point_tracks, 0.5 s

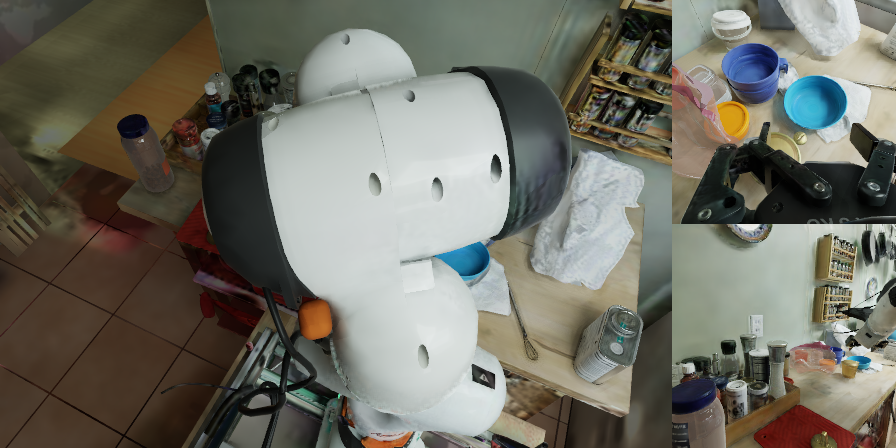R 173 19 913, 74 21 64, 26 79 -56, 87. Camera 878, 0 -58 -81
0: (381.9, 220.2, 0.836)
1: (412.3, 212.8, 0.943)
2: (431.8, 255.1, 0.883)

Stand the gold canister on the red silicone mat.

0: (363.3, 226.4, 0.846)
1: (385.9, 216.5, 0.963)
2: (411.8, 255.1, 0.907)
